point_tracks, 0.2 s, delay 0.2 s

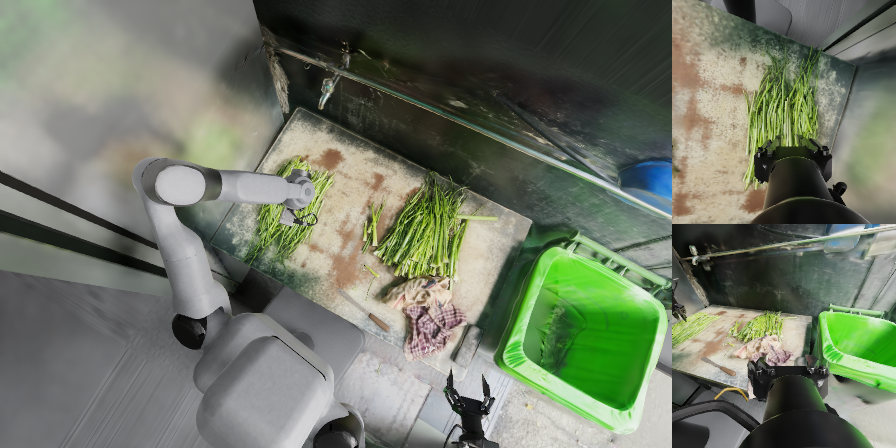R 370 420 1031, 18 -64 75, 97 22 -5, 88. L -166 -62 1287, -20 10 98, -95 -28 -17, 31. Camera 1308, 0 -24 -97
0: (470.9, 416.2, 0.941)
1: (448.0, 367.9, 1.034)
2: (485.9, 377.0, 1.028)
10: (291.9, 201.1, 1.170)
11: (282.0, 204.3, 1.283)
12: (296.1, 208.5, 1.291)

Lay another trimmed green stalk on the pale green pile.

10: (298.6, 192.3, 1.125)
11: (288.1, 195.9, 1.238)
12: (302.8, 200.4, 1.247)
